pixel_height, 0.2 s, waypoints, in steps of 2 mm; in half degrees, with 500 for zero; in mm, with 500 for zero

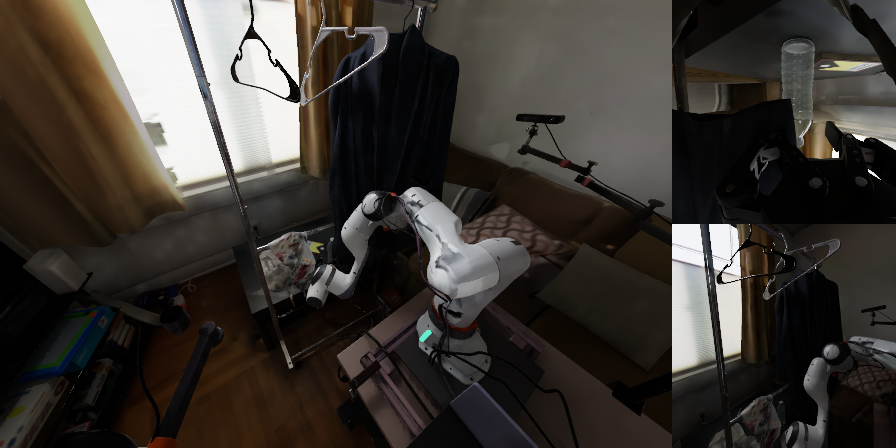R -32 924 860, 16 24 96, -99 0 16, 56. Camera 1069, 0 62 78, 100 0 0

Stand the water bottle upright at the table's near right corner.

R327257072501494500495
